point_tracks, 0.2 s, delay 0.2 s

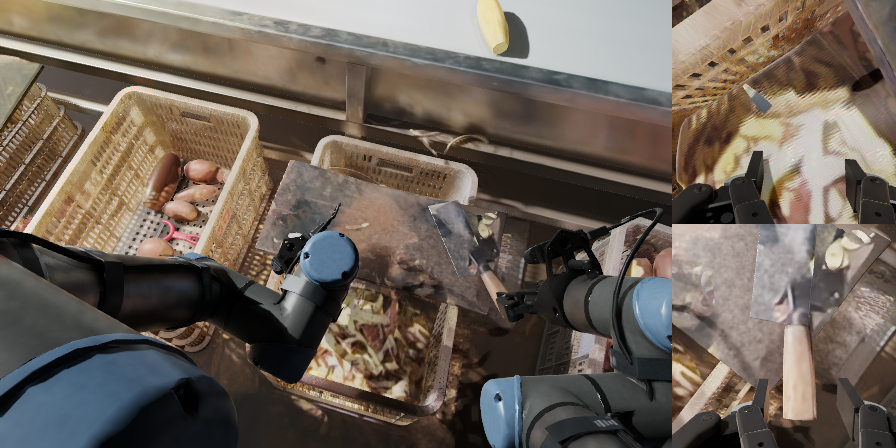R 304 116 725, -13 7 99, 94 -31 15, 48. L -31 160 836, -8 37 92, 74 -60 31, 54. Camera 1053, -1 -47 -88
0: (562.6, 300.1, 0.607)
1: (498.3, 299.9, 0.720)
2: (533.8, 286.1, 0.730)
10: (323.5, 292.1, 0.725)
11: (334.0, 293.9, 0.847)
12: (305.6, 319.0, 0.824)

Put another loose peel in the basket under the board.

0: (562.8, 300.1, 0.607)
1: (498.5, 299.8, 0.720)
2: (534.0, 286.1, 0.730)
10: (321.7, 275.4, 0.672)
11: (333.3, 279.7, 0.794)
12: (302.9, 306.6, 0.771)
